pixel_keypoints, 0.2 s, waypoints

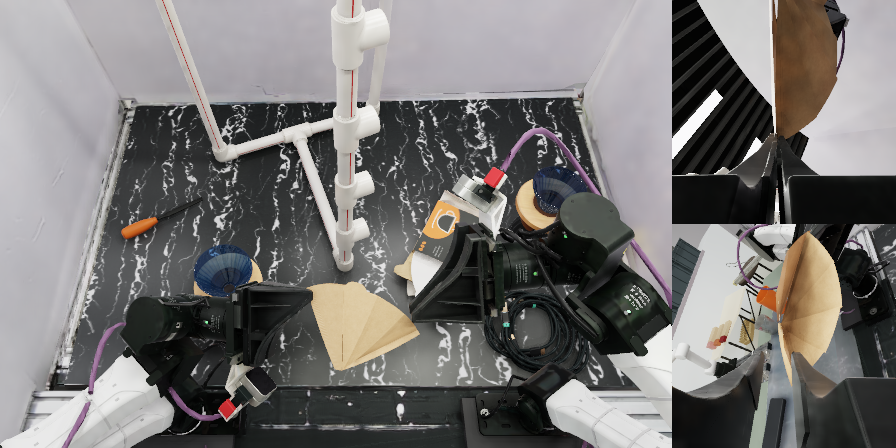R 102 95 615, -99 11 3, 1 -24 97, 20. L -42 96 647, 93 3 -37, 37 -5 93, 0. Camera 976, -2 -50 -86

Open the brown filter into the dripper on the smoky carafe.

R684598504589631492581609500 L386603500
